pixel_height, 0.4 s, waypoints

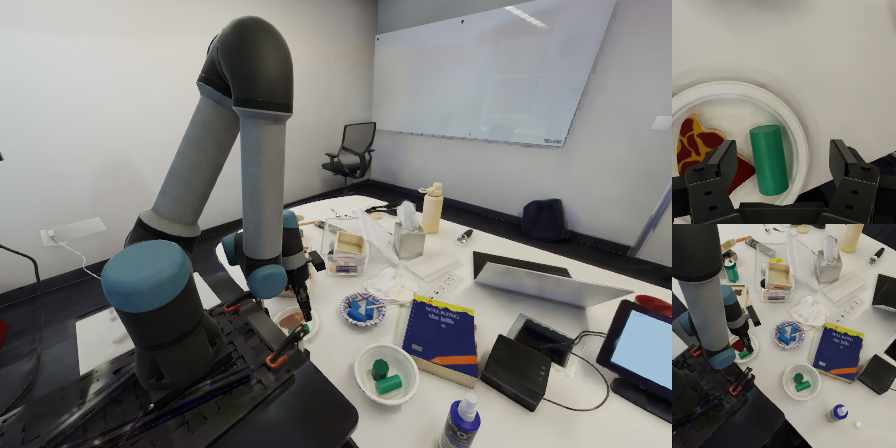R -102 569 566, 15 98 -15, 33 -19 -92, 59. Camera 663, -1 45 89, 100 2 0

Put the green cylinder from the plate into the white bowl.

R302310094499497500501
